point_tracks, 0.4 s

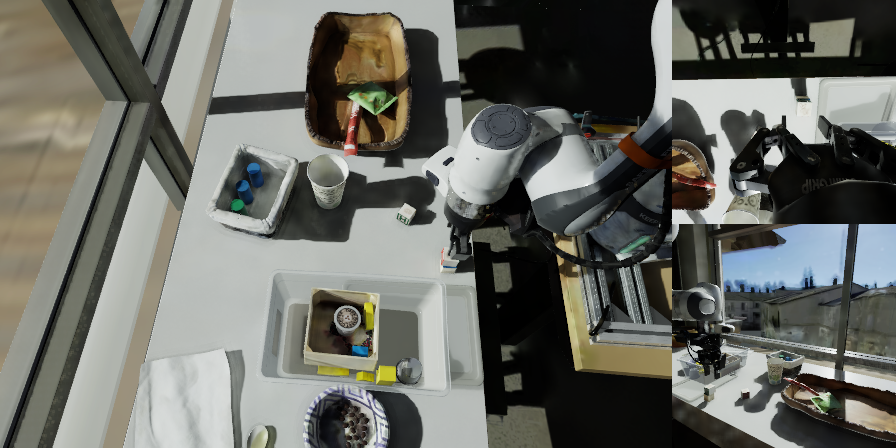R 228 28 880, 5 44 90, -9 90 -43, 57. Camera 904, 0 -46 -89
0: (466.0, 209.7, 0.772)
1: (452.6, 220.7, 0.897)
2: (453.6, 256.9, 0.863)

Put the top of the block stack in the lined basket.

0: (471.5, 214.7, 0.767)
1: (455.7, 226.5, 0.892)
2: (455.4, 262.8, 0.857)
